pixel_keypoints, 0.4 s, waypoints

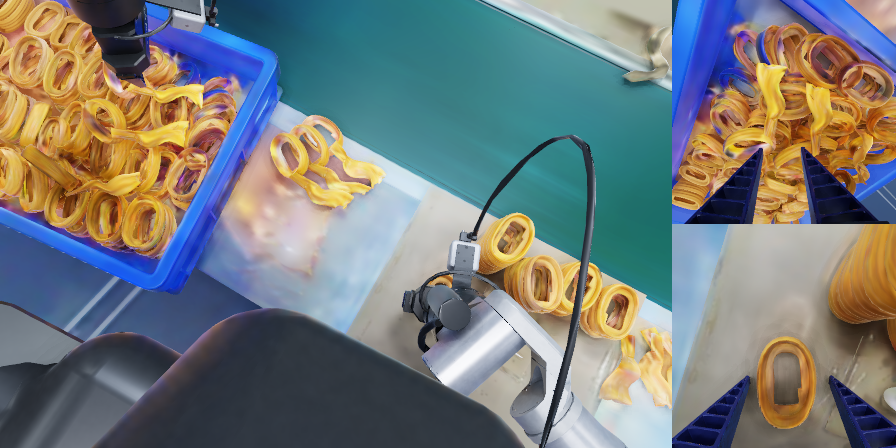R 182 126 843, 6 -10 99, 98 17 -4, 82. L -290 -229 743, -7 26 96, 15 96 -25, 40. Camera 870, 0 -25 -97

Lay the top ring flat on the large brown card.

R632641420587601431647617431 L278194500309301499306244501
